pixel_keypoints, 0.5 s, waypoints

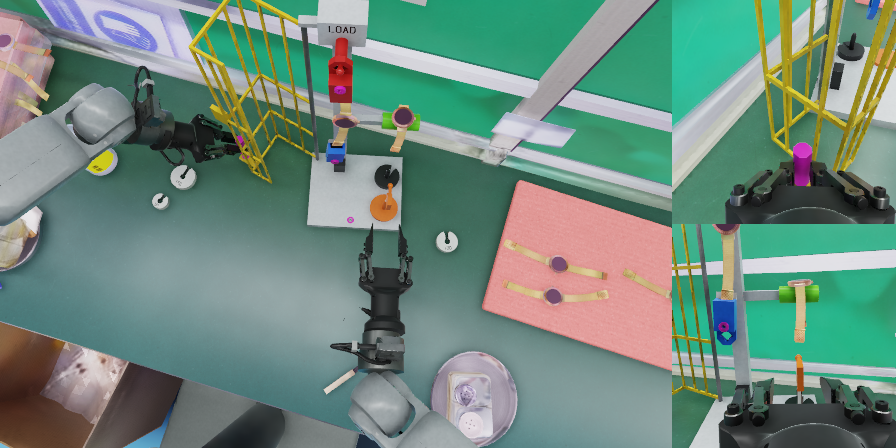R 92 11 869, 6 -91 42, 100 6 -1, 50. L -192 -163 985, 70 3 71, 21 95 -24, 17. Camera 997, 0 -24 -97

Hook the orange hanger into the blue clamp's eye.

R551606509532512512571516512 L357372498410390501409377497
